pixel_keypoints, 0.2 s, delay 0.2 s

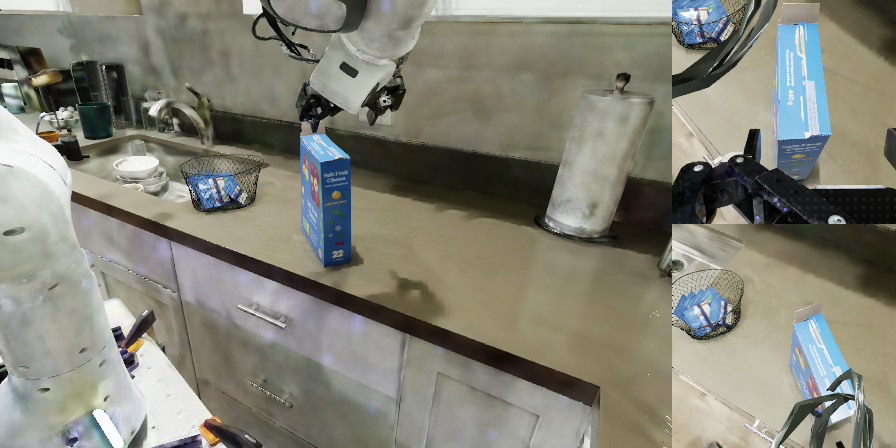R 8 -158 642, -18 27 95, 96 -17 23, 88. Camera 431, 2 -89 -45

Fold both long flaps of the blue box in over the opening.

done
